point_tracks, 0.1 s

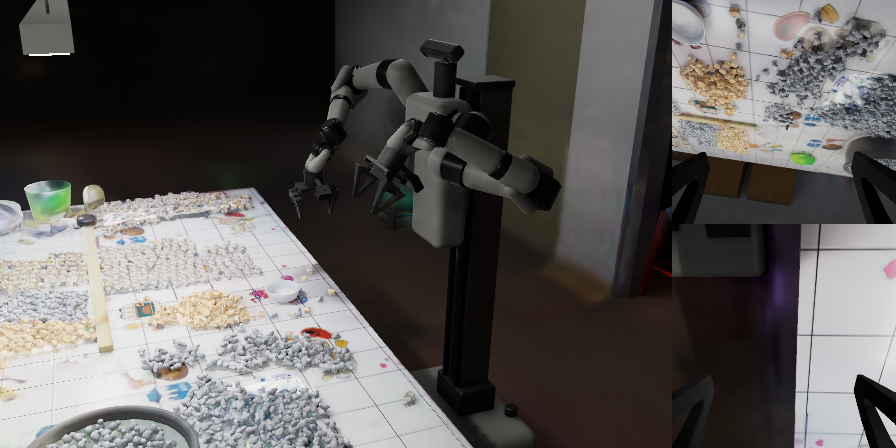R -62 -33 2102, 2 93 36, -94 14 -30, 89. L 69 -51 1612, -51 85 16, 44 42 -79, 89. Camera 825, 0 -94 -34
0: (313.7, 173.9, 2.058)
1: (332.5, 210.2, 2.118)
2: (297.5, 215.3, 2.085)
10: (394.1, 155.9, 1.593)
11: (378.3, 211.1, 1.569)
12: (355.4, 192.1, 1.656)

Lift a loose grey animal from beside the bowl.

10: (387.8, 163.2, 1.570)
11: (372.7, 220.0, 1.550)
12: (347.2, 198.7, 1.630)
